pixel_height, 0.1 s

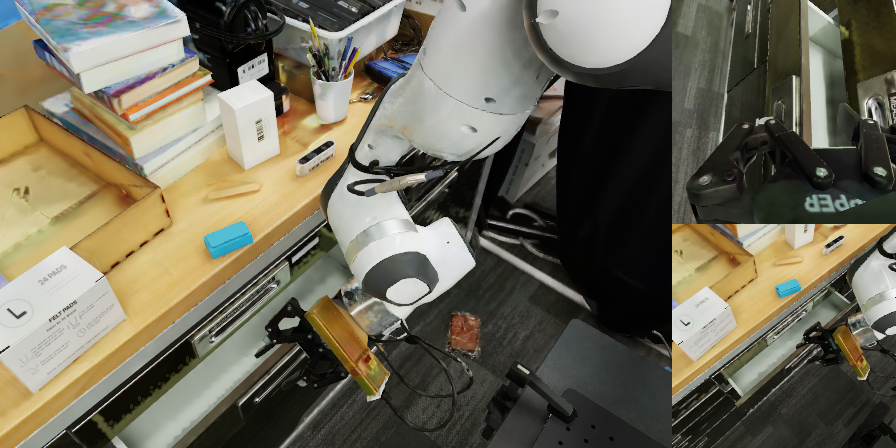R -94 729 388, -76 62 -21, -62 -58 53, 56. Camera 935, 0 73 69, 100 0 0

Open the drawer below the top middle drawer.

R270369205491501493499
